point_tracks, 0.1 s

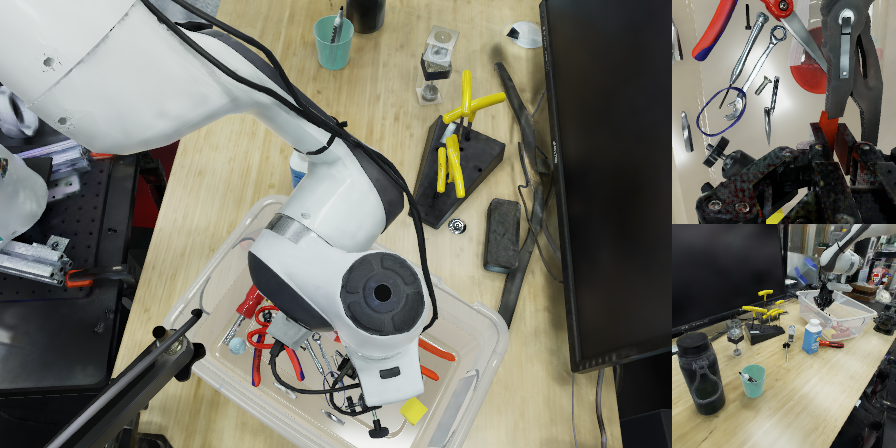R 50 163 757, 2 31 95, 55 -80 25, 14. Camera 815, 0 -45 -89
0: (374.7, 327.5, 0.643)
1: (364.5, 348.4, 0.753)
2: (377.2, 328.2, 0.761)

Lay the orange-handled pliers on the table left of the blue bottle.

0: (371.2, 324.1, 0.634)
1: (364.2, 341.6, 0.745)
2: (371.7, 329.5, 0.750)
